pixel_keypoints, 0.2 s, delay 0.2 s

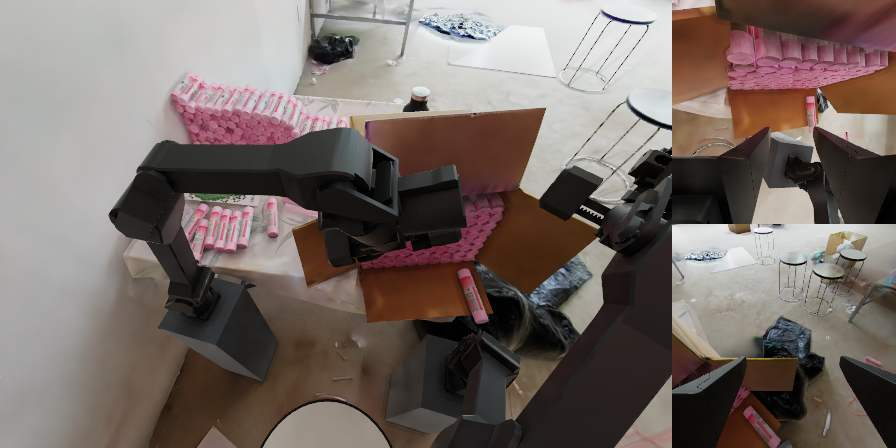R 387 -9 404, 57 -15 81, 72 56 -40, 86. L 103 31 480, 41 24 88, 90 -24 -36, 39. Camera 653, 0 -59 -81

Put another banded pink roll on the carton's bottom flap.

R805513500 L460423444518458458481472463
